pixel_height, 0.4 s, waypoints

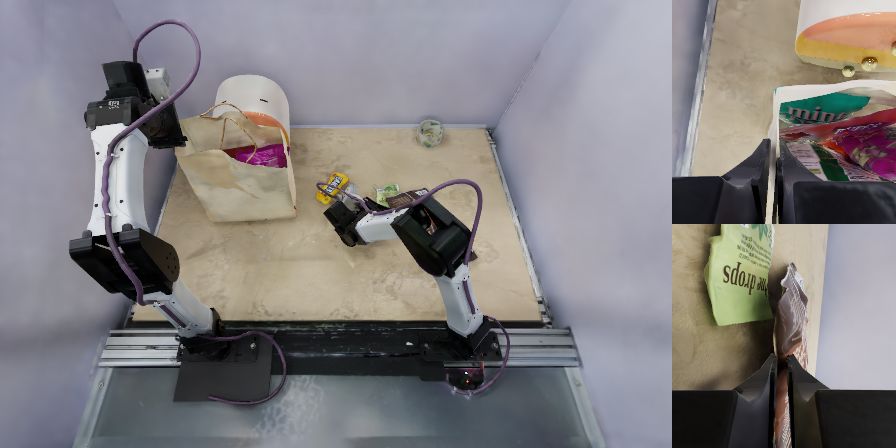R 176 817 488, 60 29 74, 35 -93 8, 7. L -380 571 544, -11 73 68, 98 -2 19, 4. Camera 857, 0 88 48, 100 0 0

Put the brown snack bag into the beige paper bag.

R395207071496497490493 L179140286500500500496
